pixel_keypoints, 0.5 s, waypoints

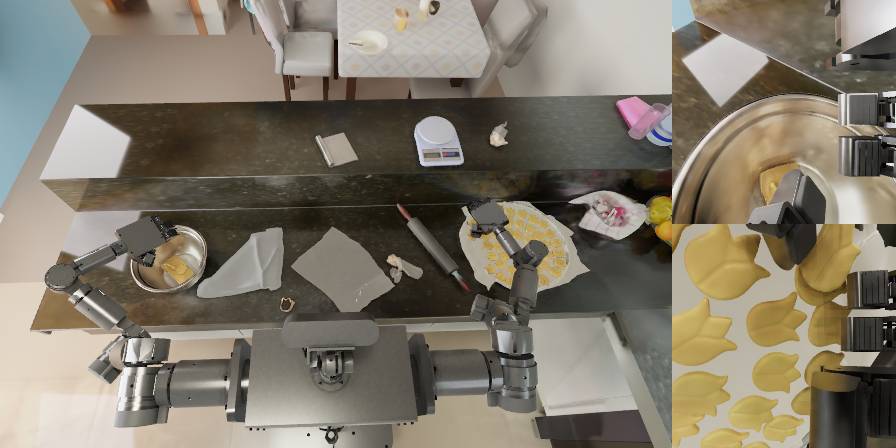R 580 -8 1448, 19 35 92, -15 93 -32, 31, tips -59 -70 134, -67 -110 133, -40 -122 128, -6 -90 63. L -596 68 1181, -38 40 84, 35 -77 53, 23, tips -57 92 119, -58 117 115, -35 143 124, -11 105 33. Camera 1257, 2 -51 -86

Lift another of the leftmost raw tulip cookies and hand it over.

R648482497642488499642510496t500501501i500500500m499497502r500500500 L322511503328522505318541500t500501499i500500500m500499500r500500500
